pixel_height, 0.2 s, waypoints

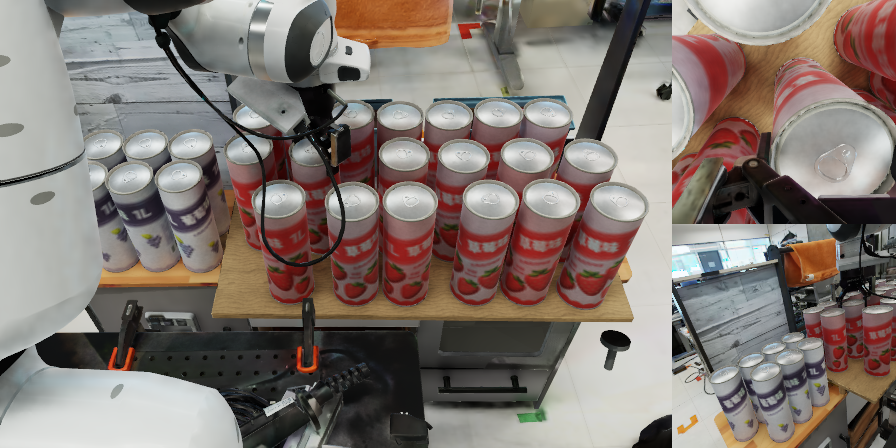R -59 655 721, 0 100 -1, -69 1 73, 79. Camera 908, -3 75 67, 100 4 0

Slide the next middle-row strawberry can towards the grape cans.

R307160252501500501490
